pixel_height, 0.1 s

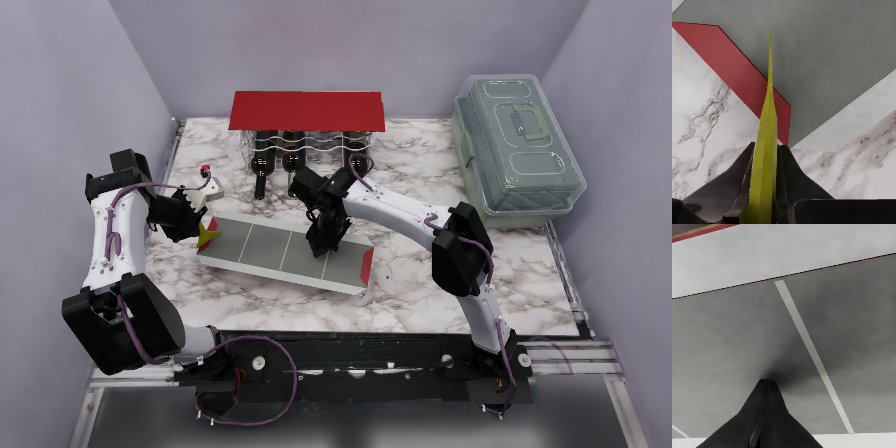R -40 770 354, -12 99 5, 85 13 -51, 0. L -322 700 379, 37 86 34, 60 5 -80, 7. Camera 852, 0 87 49, 100 0 0

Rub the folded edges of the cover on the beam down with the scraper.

R322254071500500494500 L196215167514508503493
